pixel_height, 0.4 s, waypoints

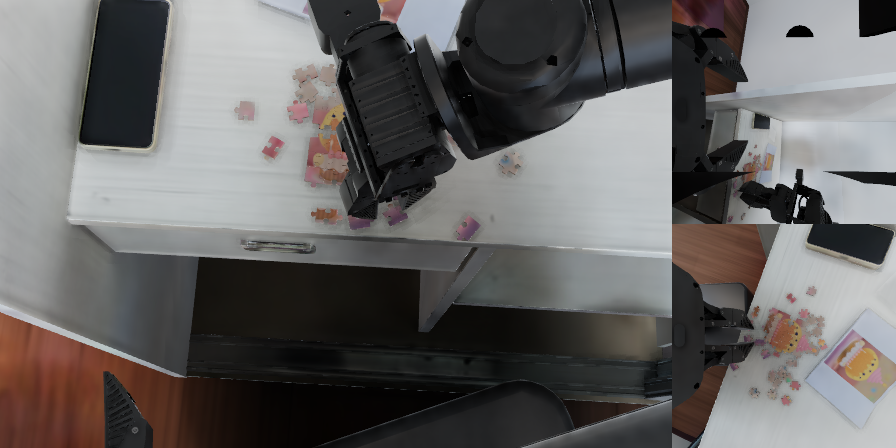R 47 762 221, 1 100 -1, 95 0 31, 25. L -227 640 52, -14 26 95, 99 2 14, 108. Camera 797, 0 97 25, 100 0 0

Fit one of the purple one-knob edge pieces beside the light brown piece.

R399209035501477501501
